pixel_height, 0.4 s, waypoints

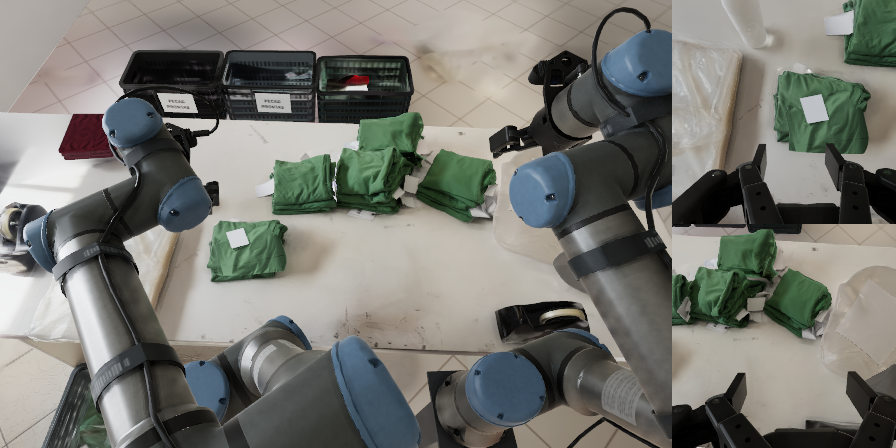R 347 539 529, -2 90 43, 100 -1 5, 88. L -289 690 500, -2 98 22, 99 -1 14, 55. Camera 953, 1 83 56, 100 -1 0

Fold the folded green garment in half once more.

L217254083475493497477
